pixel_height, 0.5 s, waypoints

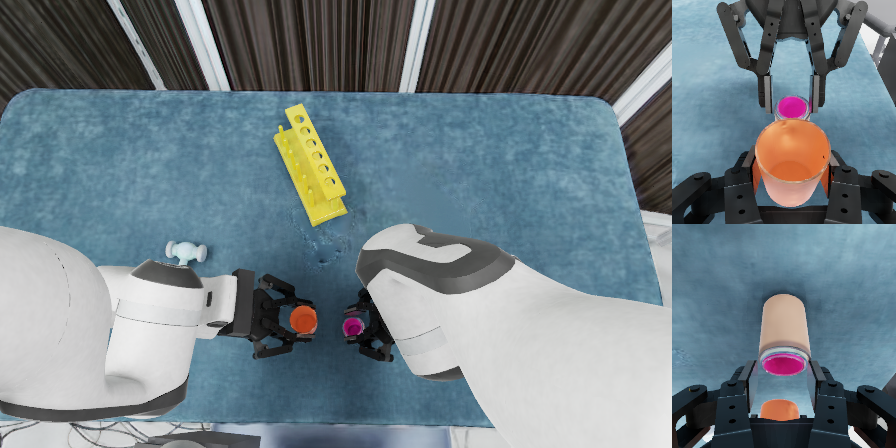R 20 773 140, -58 82 1, -1 0 -100, 37. L -65 762 144, 82 57 -1, 0 -1 -100, 41. Camera 849, -1 92 39, 100 2 0

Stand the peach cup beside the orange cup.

R356327075500500500515 L305321087500500500460
